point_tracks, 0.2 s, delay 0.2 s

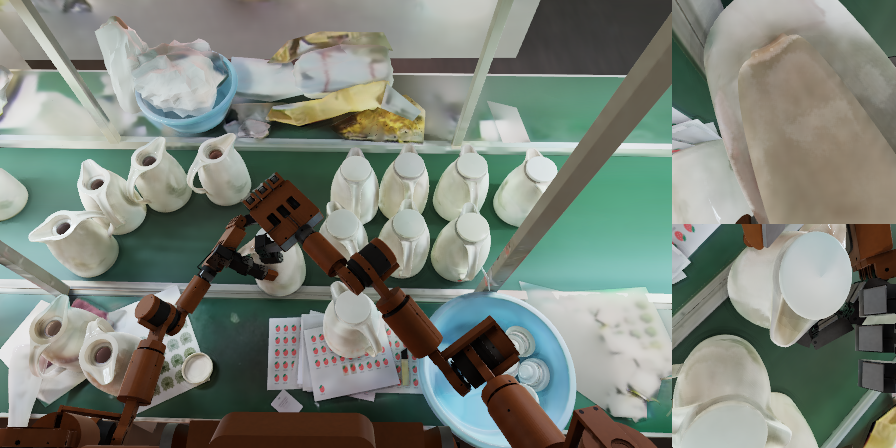R -143 44 1146, 18 61 77, -22 79 -58, 90, tips -130 -40 141, -194 -140 123, -172 -172 123, -146 -198 111. L -165 100 1245, 77 63 13, 15 -38 91, 89, tips -127 32 146, -188 153 115, -162 182 115, -131 202 103. Camera 1271, -2 -47 -88
0: (264.2, 211.1, 1.054)
1: (284.8, 224.5, 1.178)
2: (272.1, 260.0, 1.115)
3: (-0.130, -0.040, 0.141)
4: (-0.194, -0.140, 0.123)
5: (-0.172, -0.172, 0.123)
6: (-0.146, -0.198, 0.111)
10: (239.8, 233.3, 1.229)
11: (280.2, 252.4, 1.294)
12: (269.2, 270.5, 1.195)
13: (-0.127, 0.032, 0.146)
14: (-0.188, 0.153, 0.115)
15: (-0.162, 0.182, 0.115)
16: (-0.131, 0.202, 0.103)

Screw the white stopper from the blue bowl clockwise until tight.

0: (266.1, 210.3, 1.057)
1: (283.6, 223.2, 1.183)
2: (279.7, 258.5, 1.117)
3: (-0.130, -0.041, 0.141)
4: (-0.195, -0.141, 0.123)
6: (-0.146, -0.198, 0.110)
10: (239.8, 233.3, 1.229)
11: (280.2, 252.5, 1.294)
12: (269.2, 270.4, 1.196)
14: (-0.188, 0.154, 0.115)
15: (-0.161, 0.181, 0.114)
